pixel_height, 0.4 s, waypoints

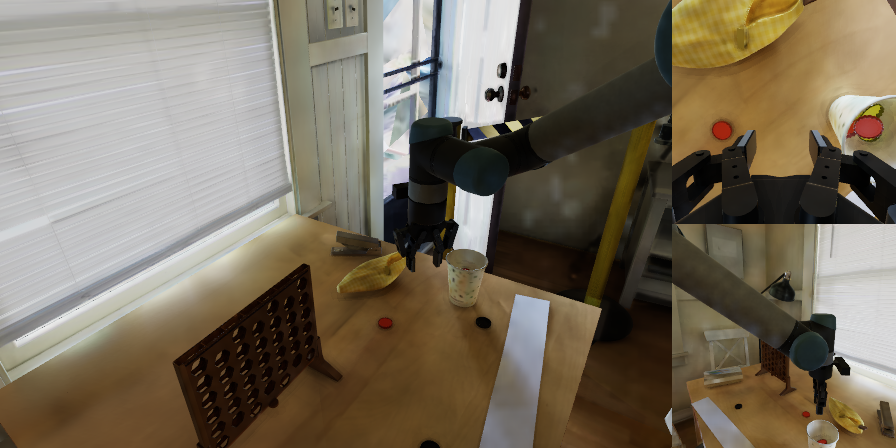R 159 508 755, 0 100 0, 97 0 23, 48. Camera 633, -3 47 88, 100 6 0

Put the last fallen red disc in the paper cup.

R384313034500500500501
